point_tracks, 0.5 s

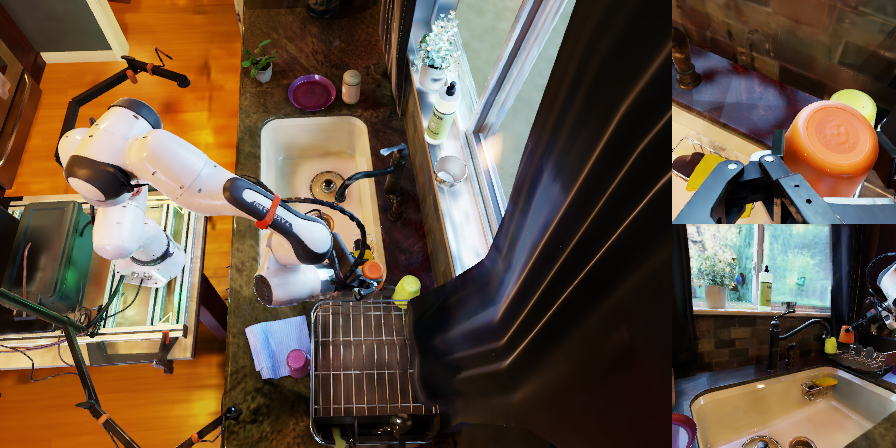R 95 127 1145, 74 -3 68, 48 73 -48, 63. Camera 1284, 2 -46 -89
0: (338.6, 277.1, 1.064)
1: (363.7, 259.7, 1.165)
2: (379.8, 284.2, 1.125)

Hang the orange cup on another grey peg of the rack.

0: (336.5, 284.8, 1.103)
1: (364.8, 272.4, 1.194)
2: (372.9, 284.7, 1.173)
